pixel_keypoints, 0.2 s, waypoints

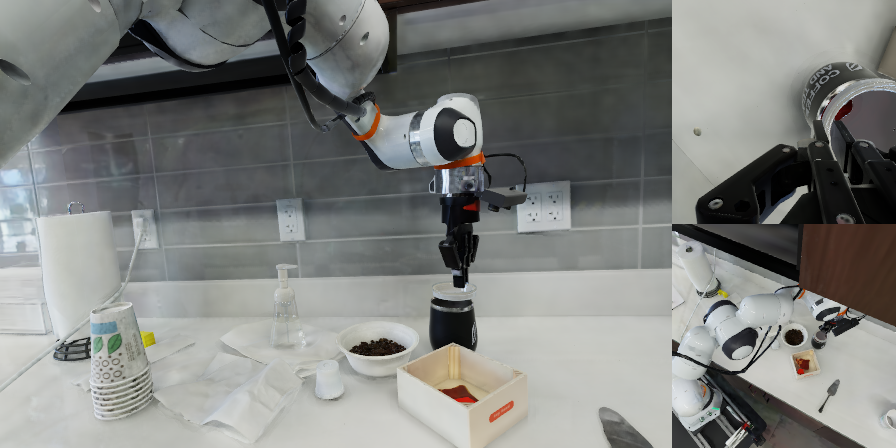R 242 110 686, 6 99 8, -67 10 -73, 8. Camera 346, -7 -99 -11

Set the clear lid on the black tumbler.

R620492498624582498620586507
